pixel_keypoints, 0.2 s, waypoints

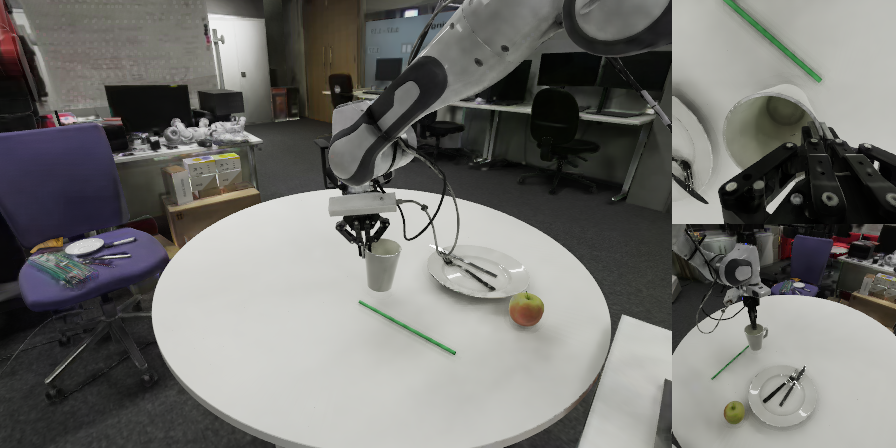R 70 69 855, 12 90 42, -99 8 12, 5. Camera 555, -2 -90 -43

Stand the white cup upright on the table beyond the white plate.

R526462490535531491528533490
